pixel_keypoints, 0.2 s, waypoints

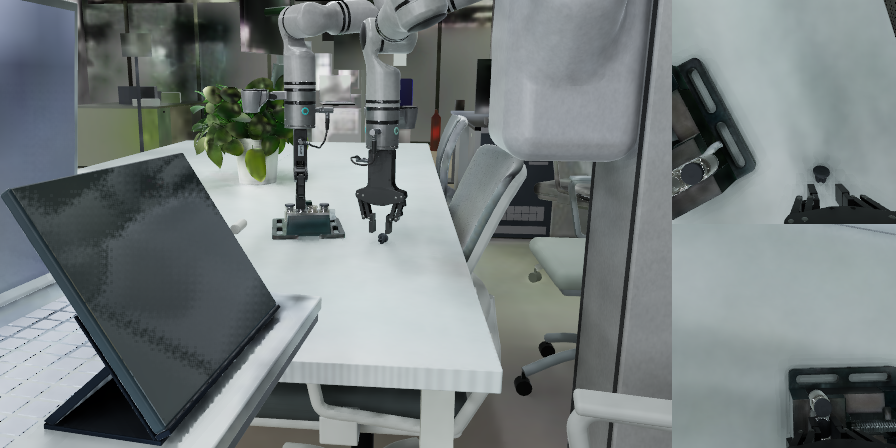R -66 -44 1187, -1 98 22, -8 -22 97, 18. L 79 1 1122, 0 98 22, 93 9 -37, 25. Camera 283, 0 -98 -22

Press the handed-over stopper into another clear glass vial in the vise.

R464369500465467503464462497 L545400500557502499531499501
